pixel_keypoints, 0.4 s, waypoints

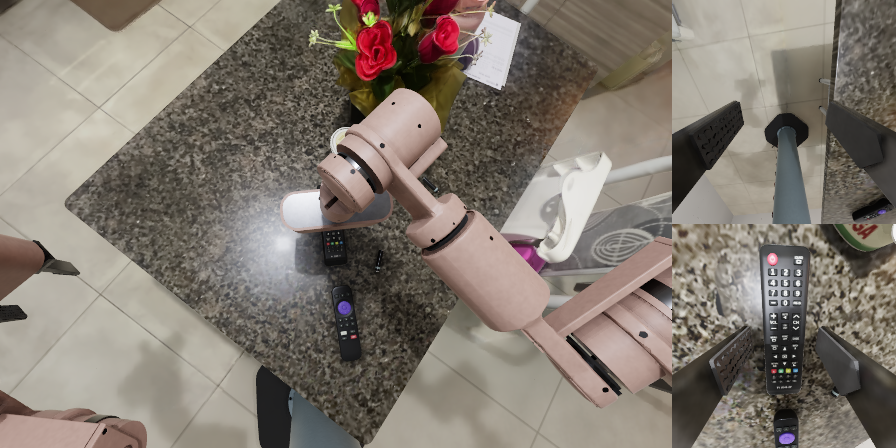R -7 -6 604, -5 9 99, 99 -11 6, 62. L -443 99 475, -12 21 97, 69 -69 23, 82. Camera 625, 11 -23 -97

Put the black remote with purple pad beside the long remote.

R500479472473496477519489478 L136598502
